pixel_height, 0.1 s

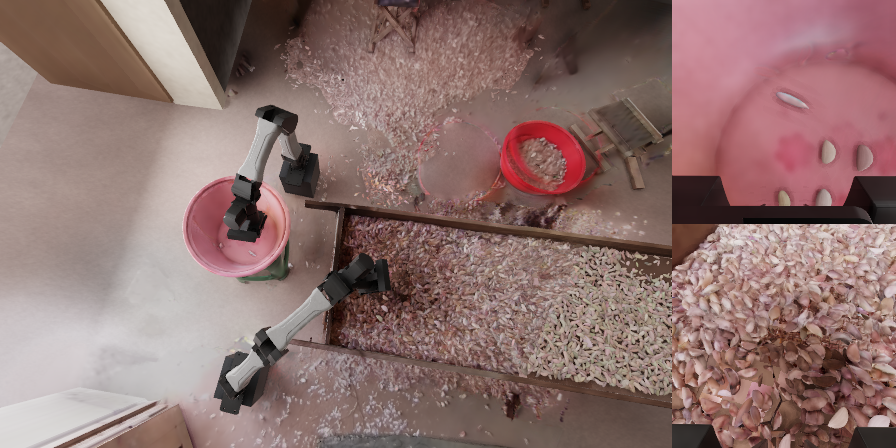R 135 1119 123, 75 65 5, 8 -2 -100, 31. L -293 1179 341, -5 92 -39, -99 1 14, 32. Camera 1476, 0 96 28, 100 0 0

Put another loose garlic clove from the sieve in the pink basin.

R375282346500497501501 L258226301499500500499
